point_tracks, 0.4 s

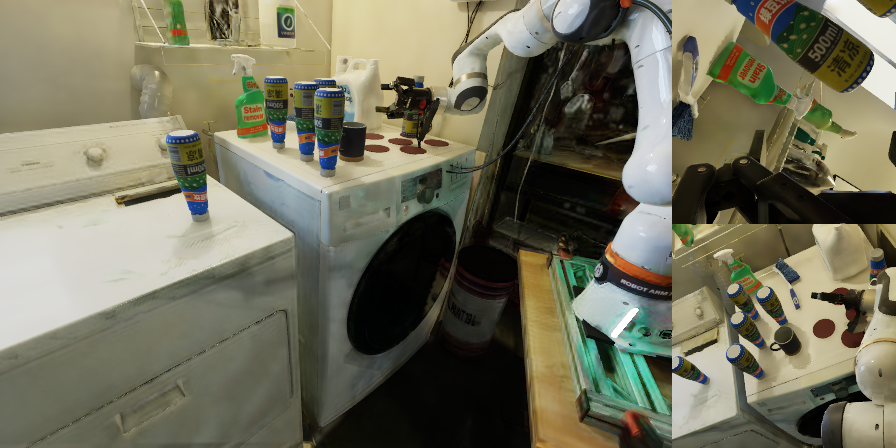R 135 -407 1055, -100 -1 -8, 7 -47 -88, 88. Camera 308, 4 -87 -49
0: (413.8, 99.9, 1.065)
1: (374.7, 111.3, 1.103)
2: (380.9, 84.5, 1.008)

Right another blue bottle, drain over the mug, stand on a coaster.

0: (387.1, 102.1, 1.061)
1: (347.1, 103.0, 1.081)
2: (357.6, 101.4, 0.982)
